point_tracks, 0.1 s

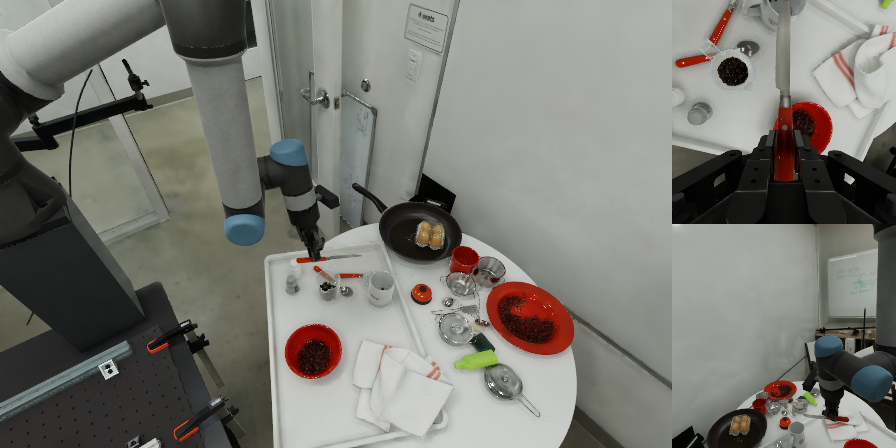R -58 76 917, 16 82 55, 52 41 -75, 14. Camera 1019, 0 -70 -71
0: (304.3, 215.0, 0.850)
1: (311.0, 250.0, 0.930)
2: (317.1, 256.0, 0.904)

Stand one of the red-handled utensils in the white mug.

0: (326.0, 222.2, 0.873)
1: (329.4, 260.5, 0.936)
2: (334.5, 263.1, 0.922)
